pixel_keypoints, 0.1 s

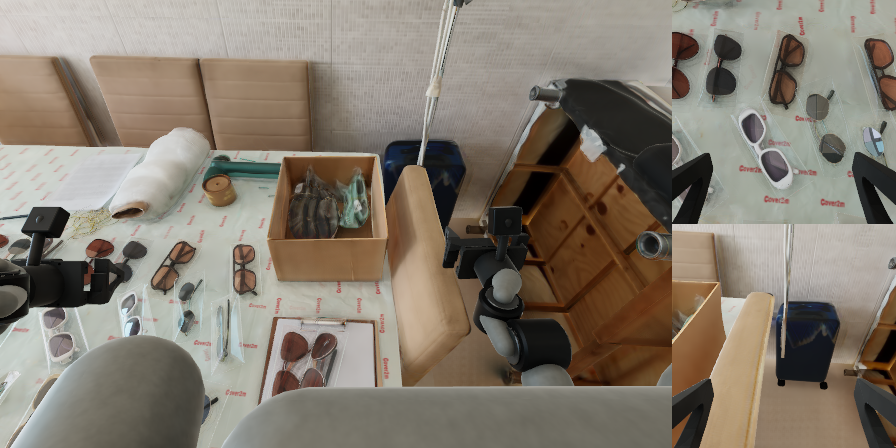R 257 14 622, -1 -58 82, 100 -4 -2, 89. L -410 88 557, 0 3 100, 100 0 0, 89. Base. Camera 683, 0 -70 -72

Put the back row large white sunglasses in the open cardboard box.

R662579500608513500663510500 L191595500 B508495500
